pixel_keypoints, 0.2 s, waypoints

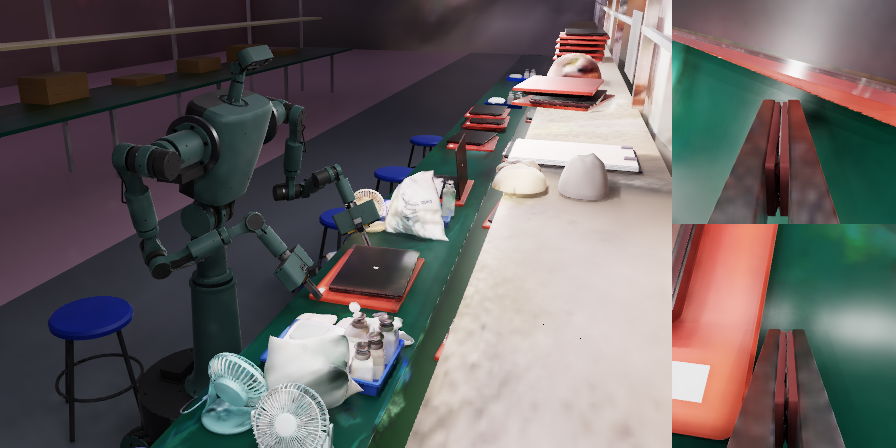R -54 206 1835, 63 76 16, -23 37 -90, 0. L 114 73 2208, 39 92 0, -91 39 11, 0. Camera 853, 0 -94 -34

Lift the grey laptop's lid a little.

R456558502484602501482607501 L516485505528533500533529502
